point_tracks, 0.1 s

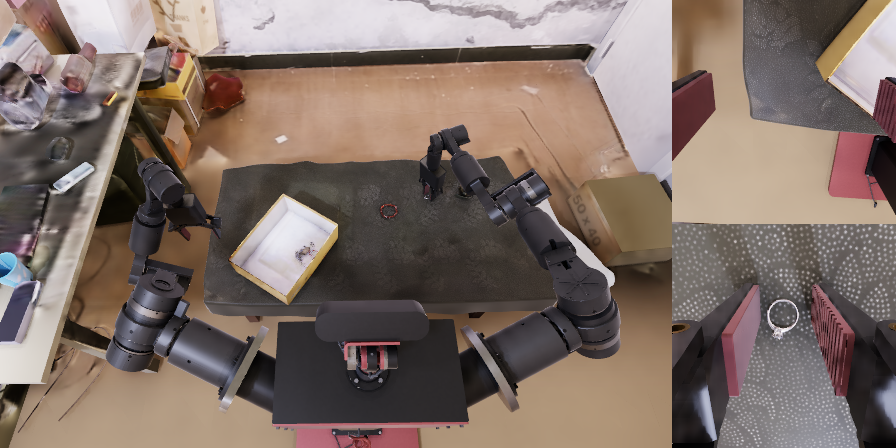R 367 -116 1542, 16 37 91, 59 71 -40, 30. L -408 40 1221, 4 46 89, 100 -7 -1, 86. Camera 1327, -2 -48 -88
0: (431.4, 179.8, 1.433)
1: (425.4, 190.1, 1.552)
2: (434.0, 198.7, 1.532)
10: (190.2, 218.6, 1.114)
11: (221.4, 235.7, 1.220)
12: (187.6, 238.0, 1.221)

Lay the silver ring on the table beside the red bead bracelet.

0: (431.2, 180.4, 1.435)
1: (425.0, 190.4, 1.555)
2: (434.0, 199.4, 1.535)
